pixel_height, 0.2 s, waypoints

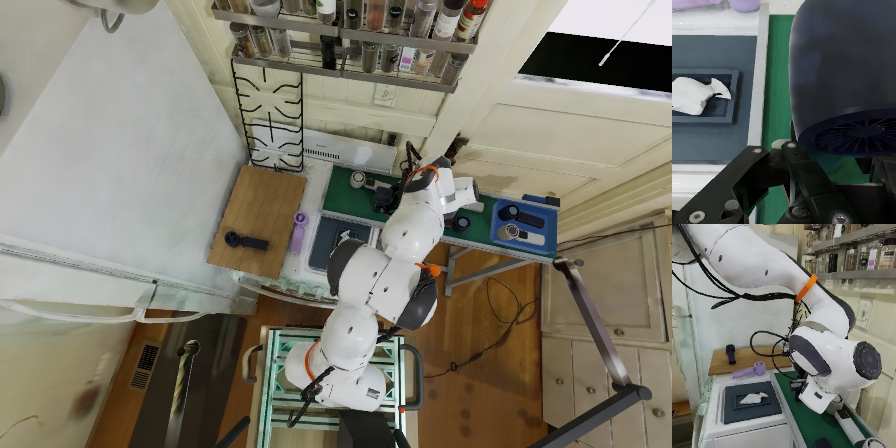R 150 1021 415, -72 68 16, 22 1 97, 39. Camera 1152, -1 95 31, 100 1 0

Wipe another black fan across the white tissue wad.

R380204123500501499461
